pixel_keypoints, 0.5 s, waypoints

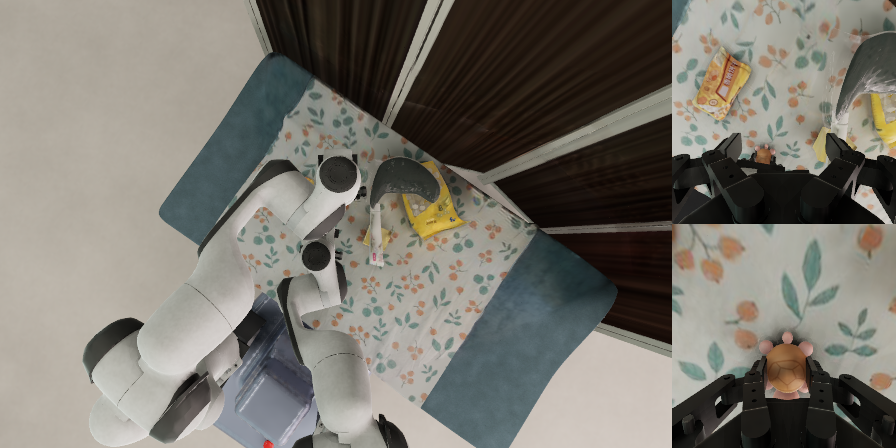R -46 92 1192, 1 4 100, 99 16 -1, 36. L 6 -74 979, 1 5 100, 100 -2 0, 85. Camera 1217, 0 -4 -100

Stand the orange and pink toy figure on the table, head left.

R484555464482551467489553468 L521471530537477527500478527
